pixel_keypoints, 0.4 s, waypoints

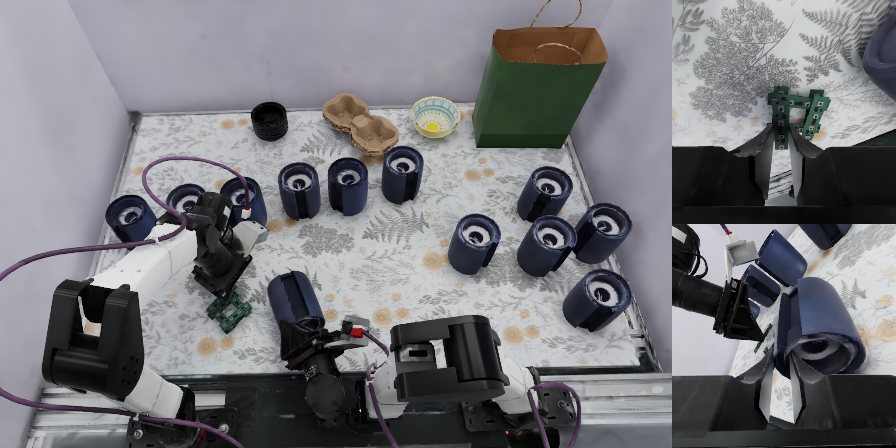R -84 186 913, -31 -79 53, 65 24 73, 16. L -227 137 987, 15 41 90, 80 49 -35, 16. Camera 952, -3 -54 -84

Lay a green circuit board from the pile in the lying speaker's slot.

R474739509452647516460649503 L380549435405579450395576441
